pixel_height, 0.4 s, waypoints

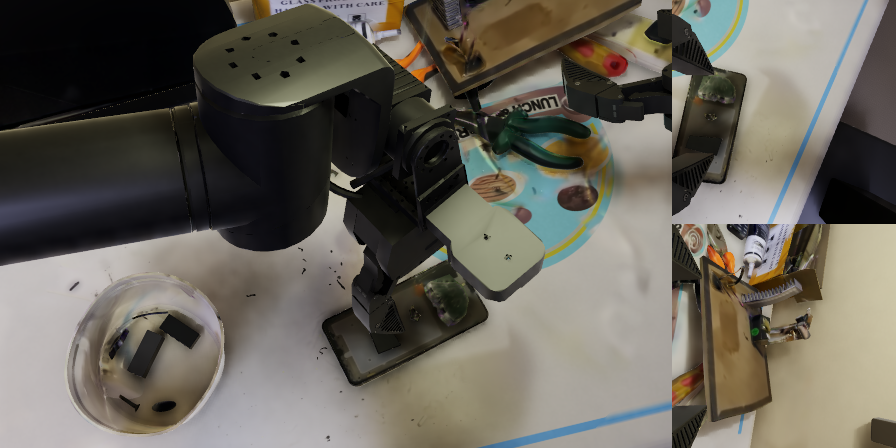R 264 637 413, -38 60 70, 88 0 48, 108. L 84 667 164, 21 96 -19, -79 5 -62, 74. Camera 783, 0 94 33, 100 0 0

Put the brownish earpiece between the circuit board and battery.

done
